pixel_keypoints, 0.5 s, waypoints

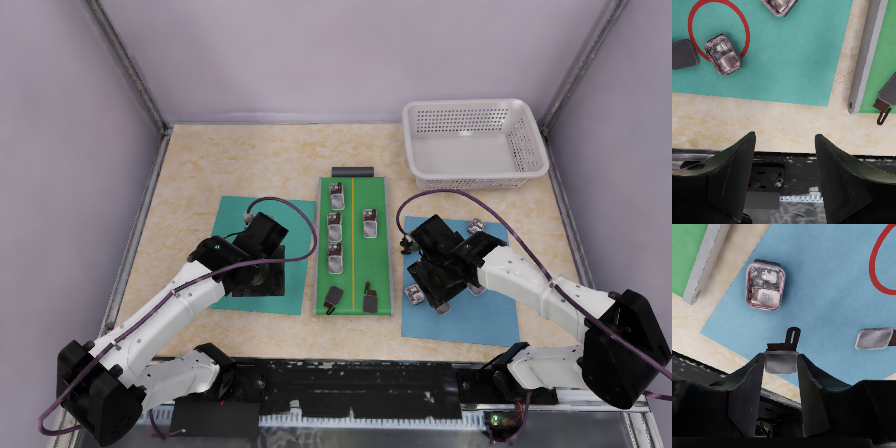R 223 160 923, -9 32 94, 83 -50 25, 33. L -152 138 890, 3 15 99, 100 -2 -3, 55. Camera 954, -3 -51 -86

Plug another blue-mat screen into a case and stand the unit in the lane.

R606606519578612524592602517 L416597500445596500413597500
